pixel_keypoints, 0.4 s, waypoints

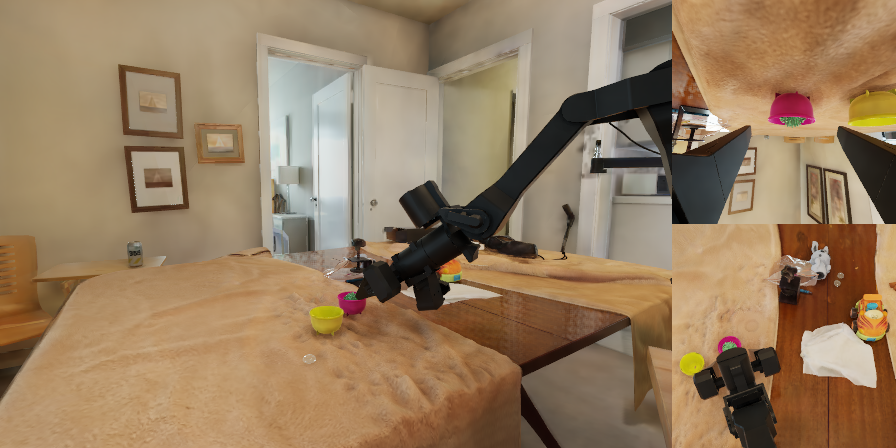R 70 124 651, -64 55 54, -58 11 -81, 80. Camera 257, -1 -99 -10

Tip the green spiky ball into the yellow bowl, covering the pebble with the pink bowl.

R567566550531600533509622538
